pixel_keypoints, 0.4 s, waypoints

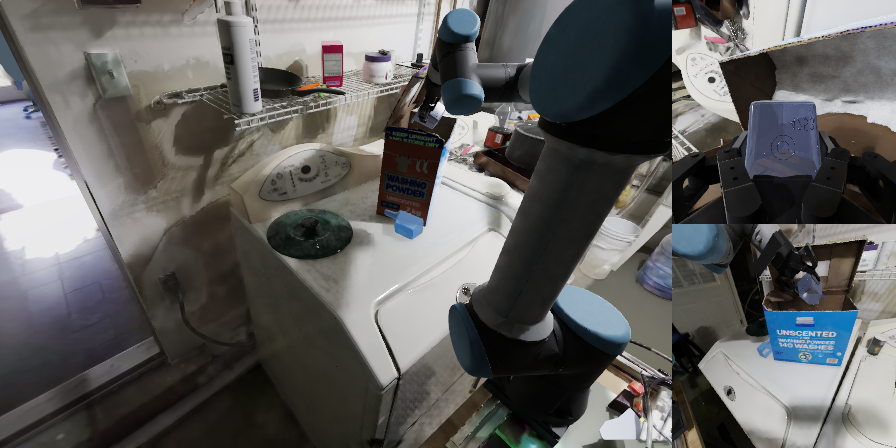R 267 -327 925, 7 23 97, -54 83 -16, 57. Camera 558, 2 -82 -57

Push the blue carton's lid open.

R600292526594325518588340525
